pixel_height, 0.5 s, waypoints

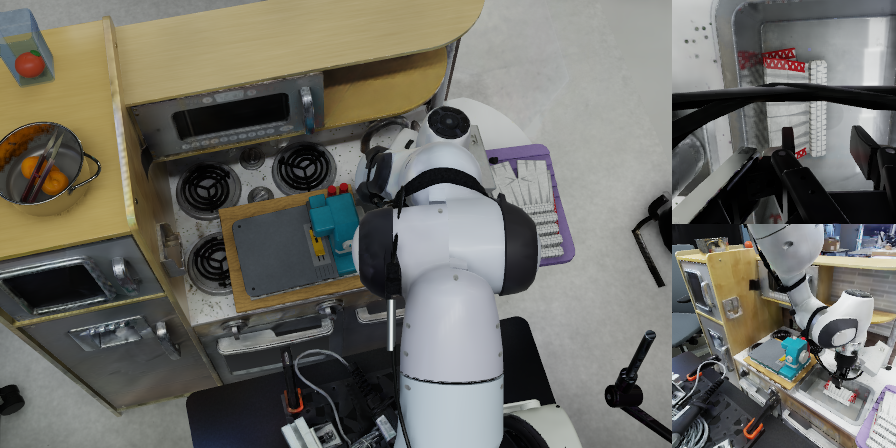R 176 1427 707, -1 100 6, 20 7 -98, 42. Camera 1462, 0 91 42, 100 0 0

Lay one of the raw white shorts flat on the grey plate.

R438189118492508499499
